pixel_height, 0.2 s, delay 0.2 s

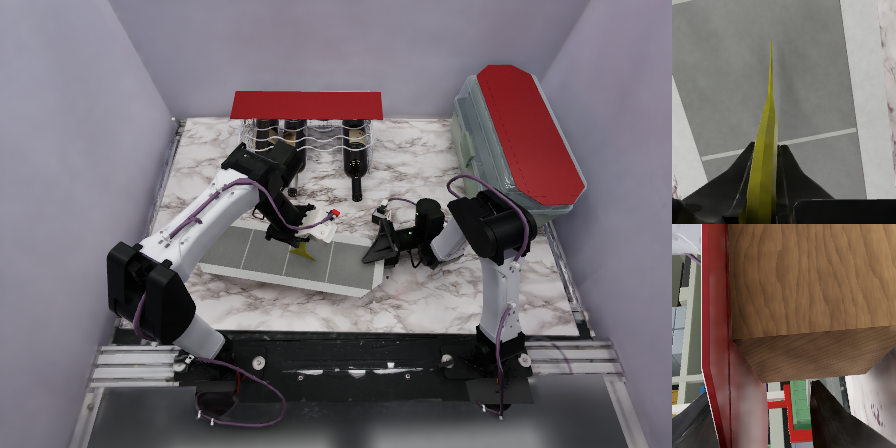R 77 793 341, -98 5 -21, 6 100 -4, 38. L -83 692 342, 47 87 -18, -36 0 -93, 7. Camera 852, 0 87 49, 100 0 0

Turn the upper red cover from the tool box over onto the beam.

R371265065504503500501 L298245141500496502493
